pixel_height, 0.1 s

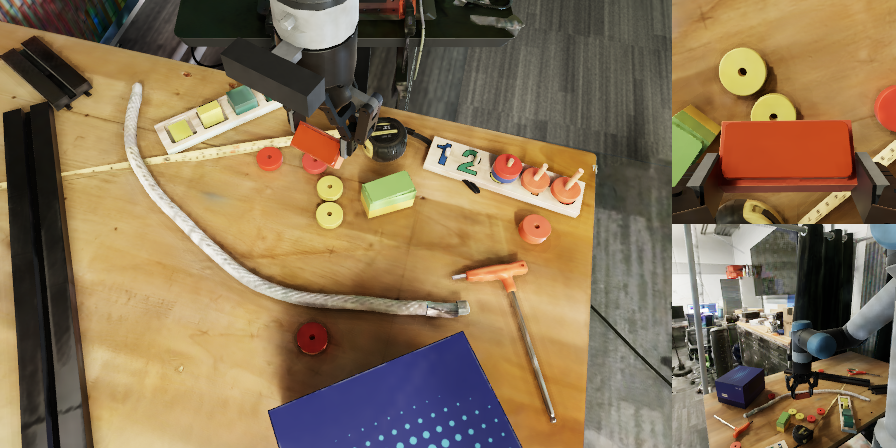R -16 444 347, 1 100 -2, -84 2 55, 60. Camera 559, 0 89 45, 100 0 0

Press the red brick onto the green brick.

R351127116469455513460
